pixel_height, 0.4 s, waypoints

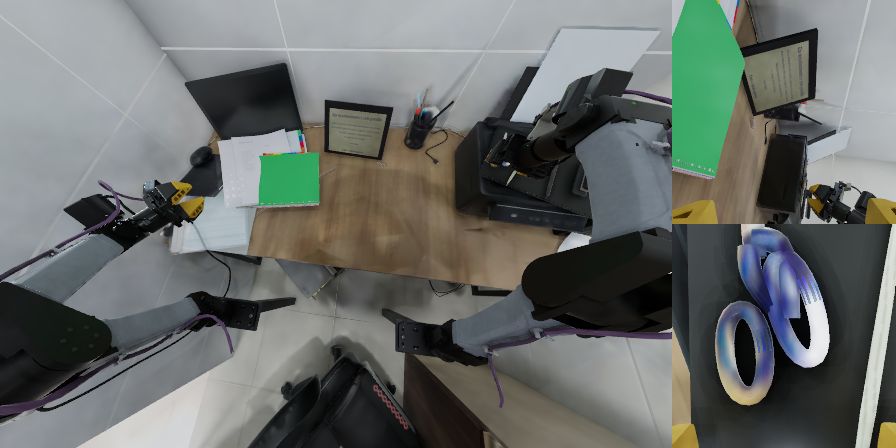R 434 447 319, 22 90 37, 86 0 -51, 62. L -423 439 253, 66 17 73, 9 -98 15, 50. Camera 628, -6 94 34, 100 6 0

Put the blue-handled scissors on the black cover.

R524162227506501497499 L193194190500500500499
